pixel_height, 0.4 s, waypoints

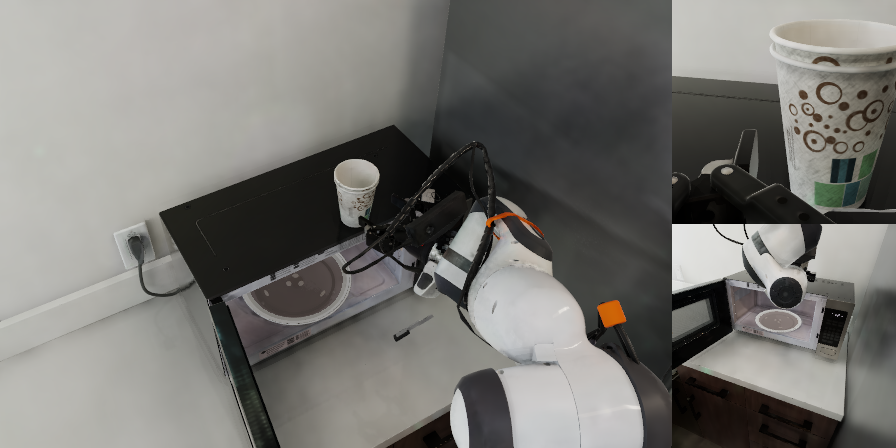R 74 873 898, -68 7 73, 73 1 68, 88. Camera 1253, 0 71 70, 100 0 0

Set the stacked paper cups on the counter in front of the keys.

R352191373499502498500
